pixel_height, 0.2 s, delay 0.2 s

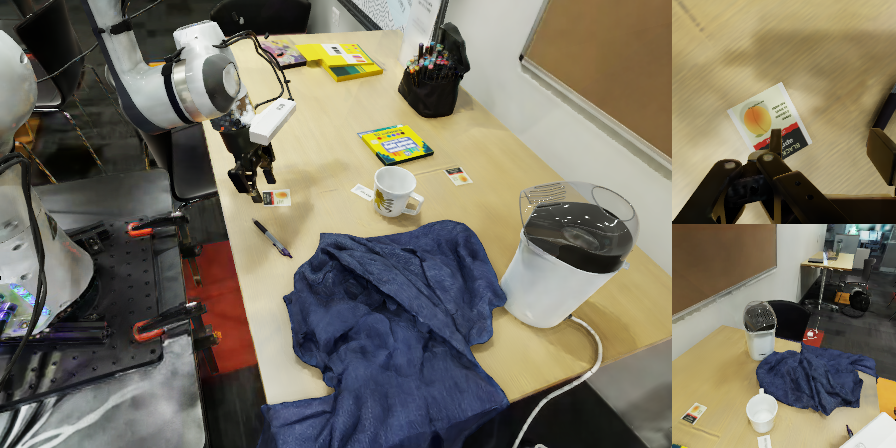R -108 593 646, 31 94 -11, -31 0 -95, 64. Camera 649, 6 73 68, 100 -9 0

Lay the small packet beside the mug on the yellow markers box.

R274185040500463499513
